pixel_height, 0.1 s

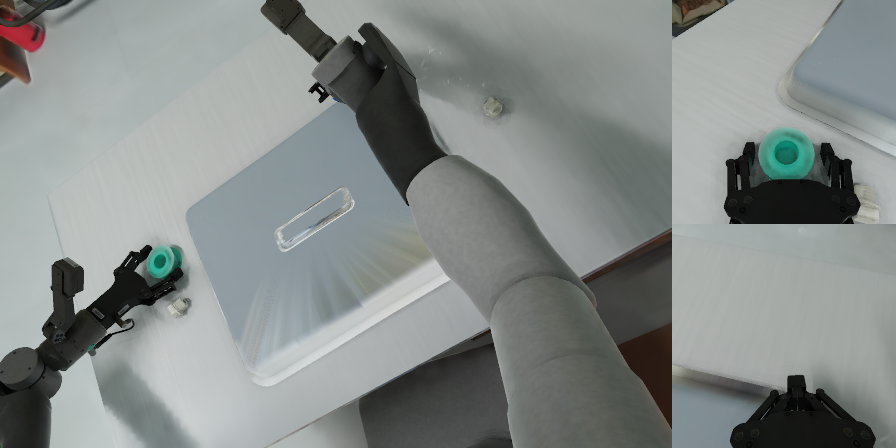R -351 781 458, -44 75 49, 74 0 67, 0. L -686 823 196, 48 50 72, 83 1 -55, 72. Camera 844, -39 89 25, 92 40 0

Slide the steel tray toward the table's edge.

R332073062 L149262050500500500501
